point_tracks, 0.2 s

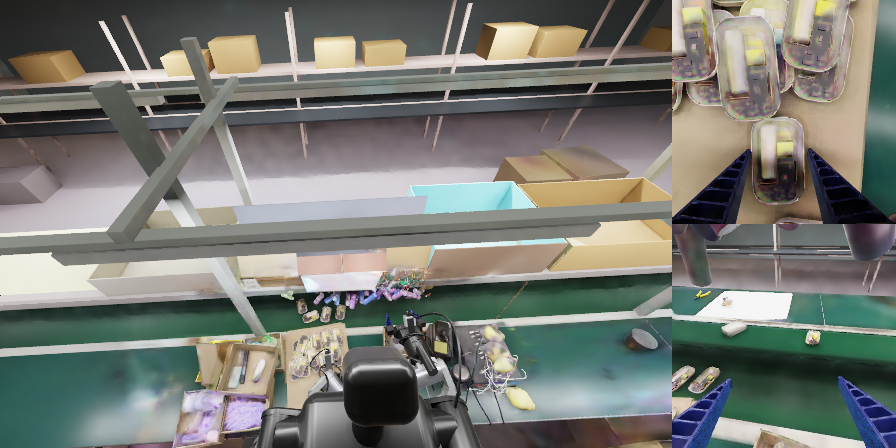R 279 396 1146, -19 -49 85, 98 -18 11, 103. L -15 703 1161, -4 39 92, 98 -16 11, 58. Camera 1337, -3 -70 -71
0: (410.4, 336.2, 1.044)
1: (385.5, 316.1, 1.139)
2: (411.8, 310.1, 1.153)
10: (333.5, 384.9, 1.051)
11: (341.1, 378.2, 1.165)
12: (324.0, 382.2, 1.156)

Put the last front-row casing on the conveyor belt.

10: (333.3, 385.4, 1.051)
11: (340.9, 378.7, 1.166)
12: (323.7, 382.7, 1.156)
